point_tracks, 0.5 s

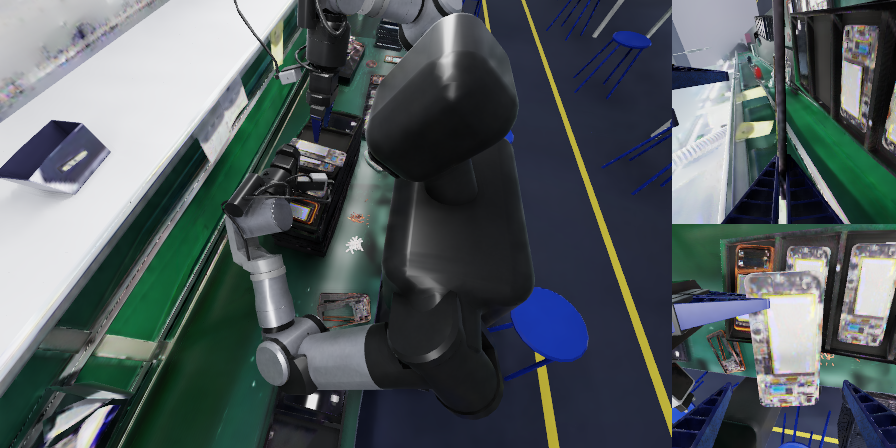R -40 -245 678, -19 68 71, 22 -68 70, 91. L -108 -201 706, 21 -67 71, -20 68 70, 7. Camera 884, 0 -52 -86
0: (328.6, 82.3, 0.592)
1: (314.9, 140.5, 0.638)
2: (325.9, 122.5, 0.717)
10: (280.7, 174.2, 0.621)
11: (296.2, 155.2, 0.716)
12: (297.2, 146.4, 0.697)

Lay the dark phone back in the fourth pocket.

0: (325.7, 98.4, 0.620)
1: (313.7, 153.5, 0.664)
2: (323.6, 134.8, 0.744)
10: (280.8, 174.1, 0.621)
11: (296.4, 154.0, 0.714)
12: (297.1, 147.5, 0.699)
